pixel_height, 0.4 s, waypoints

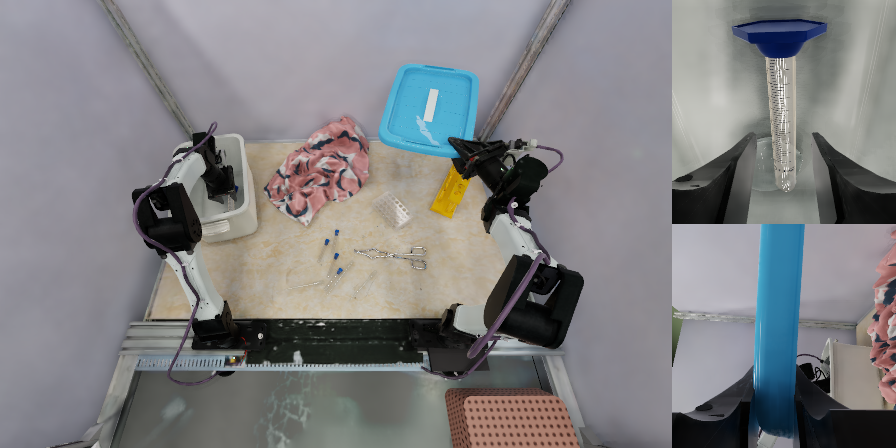R 276 528 517, -41 -8 91, -2 100 8, 17. L -401 796 551, -7 95 29, 98 1 21, 39. Camera 859, -3 87 48, 100 3 0

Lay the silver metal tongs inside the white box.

R453144330500499500483 L215189194511535480501
